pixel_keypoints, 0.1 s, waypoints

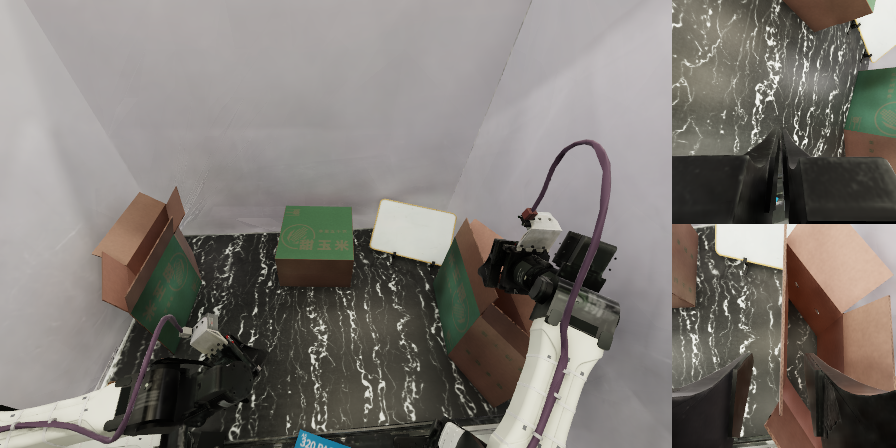R 353 101 612, 1 -23 97, 100 8 1, 50. L -168 290 623, 20 -18 96, 72 -64 -27, 0. Camera 867, 1 -71 -71

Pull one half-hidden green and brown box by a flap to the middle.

R696602512645562510673566511 L401750503430684503425691503
